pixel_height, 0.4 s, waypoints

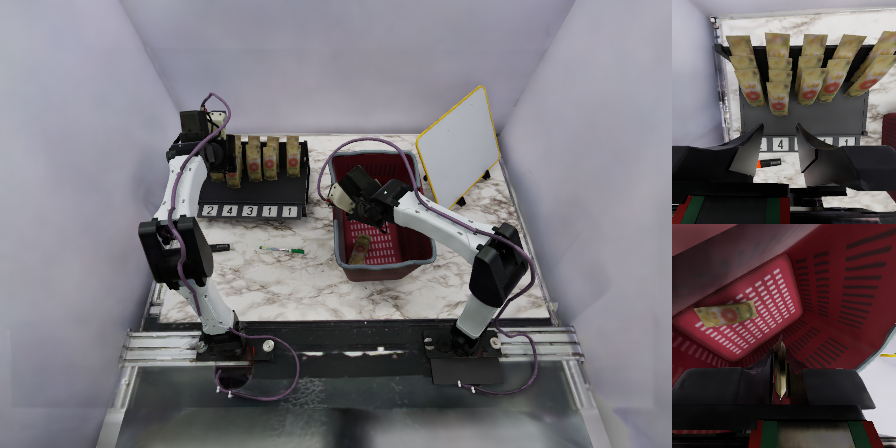R 113 801 493, -6 86 50, 32 -46 83, 15. L -321 764 640, 1 72 69, 100 0 -2, 52. Camera 957, 0 87 50, 100 0 0

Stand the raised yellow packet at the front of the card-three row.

R377209185507500502497 L225165193500500500499
